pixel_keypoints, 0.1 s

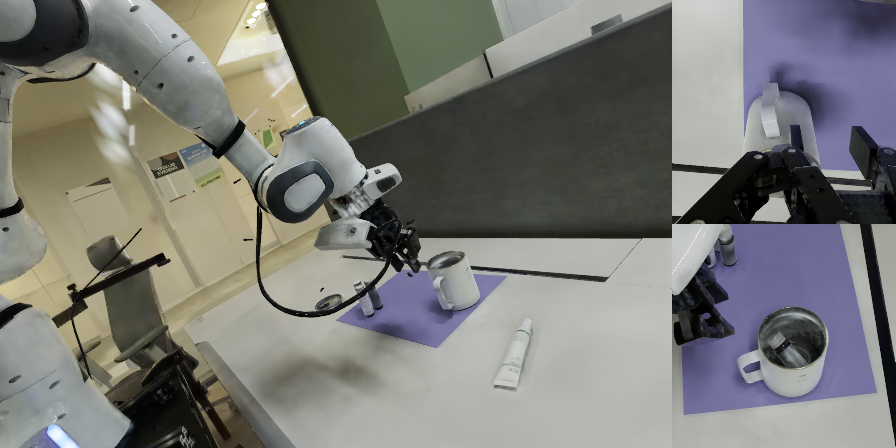R 143 83 743, 58 72 39, -62 8 78, 42. Camera 407, -39 -90 -19

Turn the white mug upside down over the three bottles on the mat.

R545511455591566475567568467
